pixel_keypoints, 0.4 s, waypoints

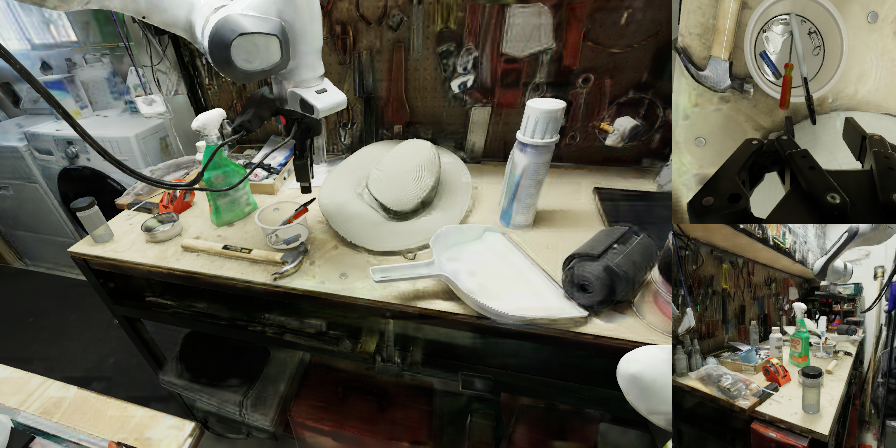R -60 -88 682, 1 75 67, 3 -67 75, 49. Camera 450, -8 -82 -57

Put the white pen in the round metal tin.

R471387549474470557472453526
